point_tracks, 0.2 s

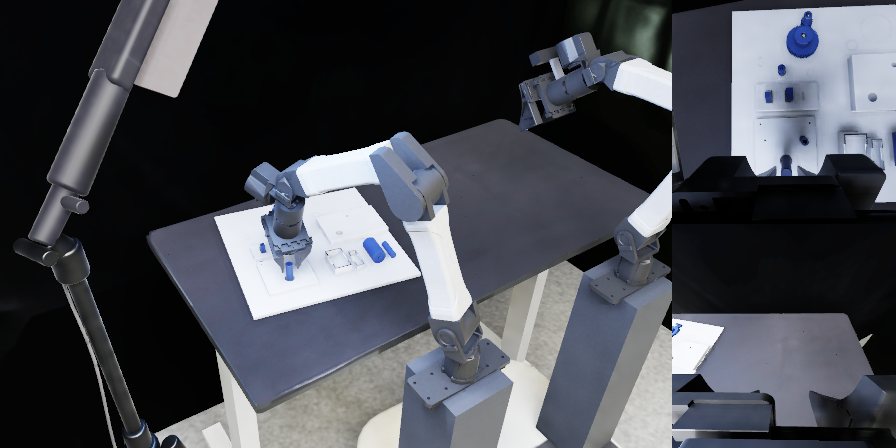R 472 -238 1446, -41 15 90, 84 -32 44, 74. L -98 90 1301, -14 52 84, 93 -22 29, 31. Camera 886, 0 -81 -58
0: (573.0, 108.0, 1.338)
1: (520.5, 128.9, 1.425)
2: (548.2, 119.2, 1.466)
10: (294.5, 237.9, 1.200)
11: (301.4, 263.3, 1.309)
12: (278.5, 268.9, 1.294)

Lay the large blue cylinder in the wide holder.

0: (573.0, 107.9, 1.338)
1: (520.5, 129.0, 1.425)
2: (548.2, 119.2, 1.466)
10: (295.7, 212.1, 1.167)
11: (302.5, 240.1, 1.276)
12: (278.2, 245.7, 1.260)
